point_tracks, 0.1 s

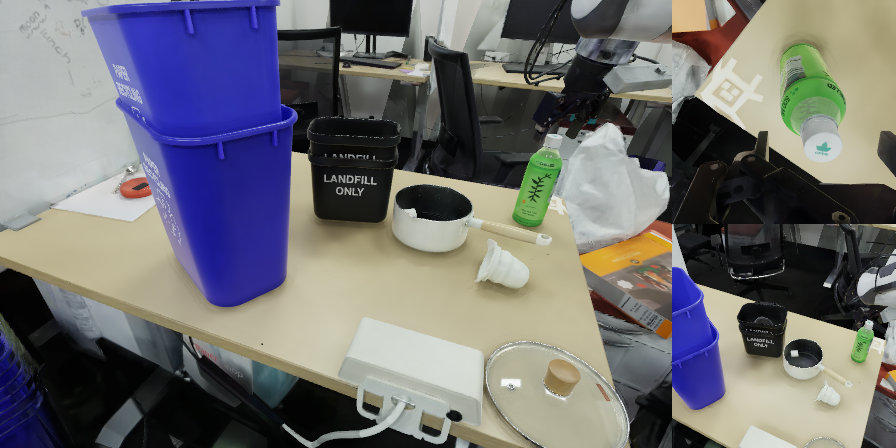R 454 -176 772, -9 72 68, -93 18 -31, 88. Camera 458, 2 -84 -54
0: (584.7, 83.2, 0.690)
1: (572.3, 137.1, 0.789)
2: (533.3, 142.6, 0.755)

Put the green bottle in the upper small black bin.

0: (582.5, 85.8, 0.694)
1: (570.4, 139.0, 0.793)
2: (531.6, 144.7, 0.760)
